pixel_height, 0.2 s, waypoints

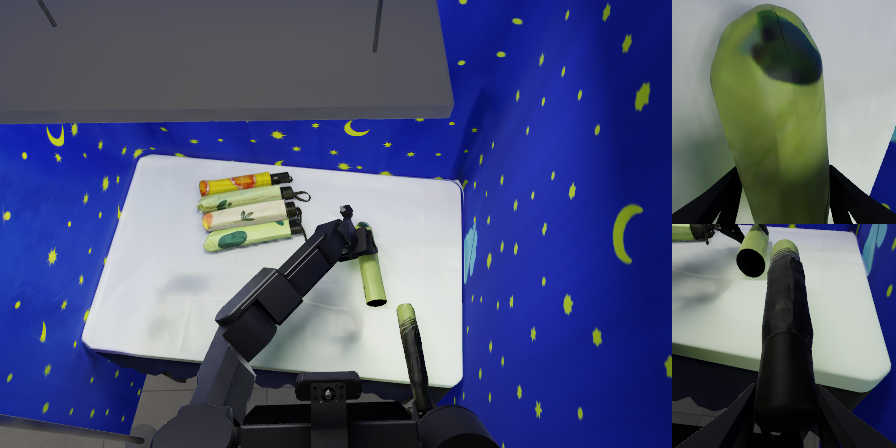R 224 1236 131, -12 38 92, 99 0 13, 40. L 100 1252 530, 55 83 6, 83 -55 3, 57. Camera 1287, 1 90 44, 100 -1 0

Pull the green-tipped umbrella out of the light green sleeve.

R427403066504504500460 L365252035501498501497
